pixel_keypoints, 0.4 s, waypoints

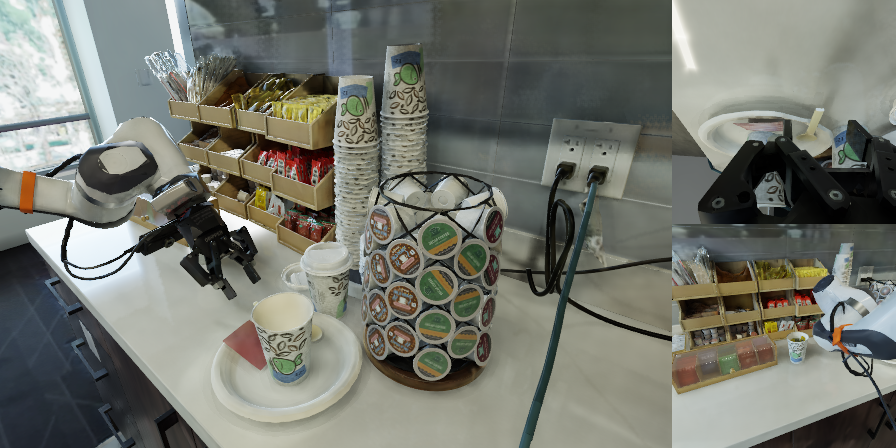R -167 111 701, 56 83 0, 55 -36 75, 57. Camera 453, -4 -90 -42

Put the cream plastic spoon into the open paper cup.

R383533506411624522430603491
